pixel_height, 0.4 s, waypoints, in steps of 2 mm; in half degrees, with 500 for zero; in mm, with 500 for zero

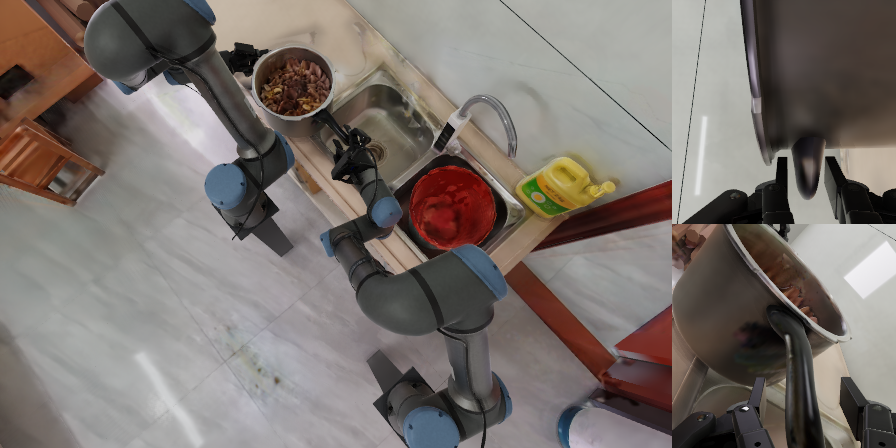R 17 942 488, -39 27 88, 54 -71 46, 52. L -224 965 775, 98 0 20, 0 100 0, 27. Camera 1819, 0 97 22, 100 0 0

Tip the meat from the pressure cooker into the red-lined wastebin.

R342135438500501500458 L267056427500500500473
